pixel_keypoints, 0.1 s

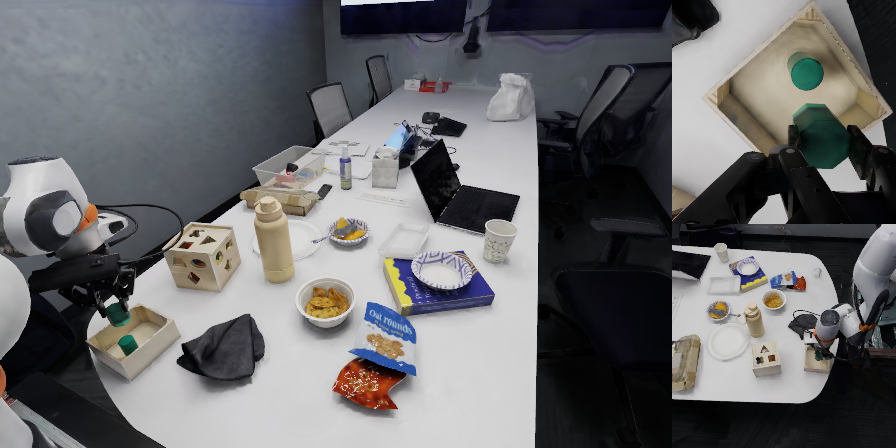R -488 187 723, 3 85 52, -93 22 -29, 38. Camera 649, -4 -85 -53

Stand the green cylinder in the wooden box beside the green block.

R249569491278630486268634501
